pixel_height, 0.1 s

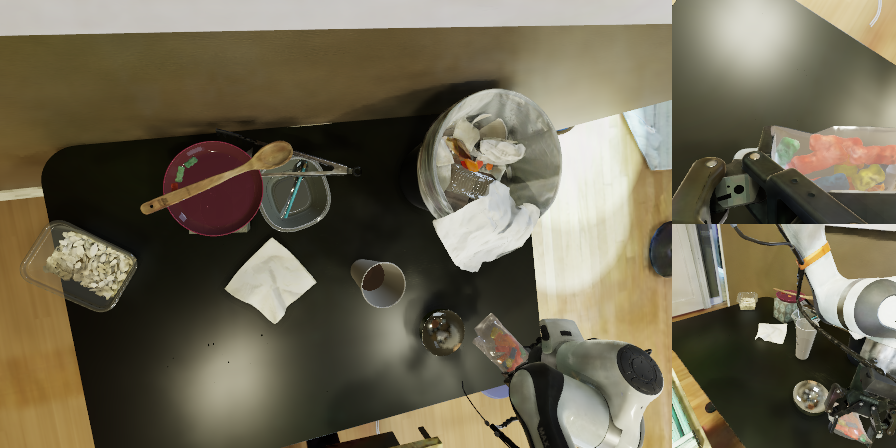R 597 685 -381, 15 90 -41, -78 -14 -61, 80. Camera 821, 21 98 -5, 98 -21 0

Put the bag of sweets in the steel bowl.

R515364158485478495490
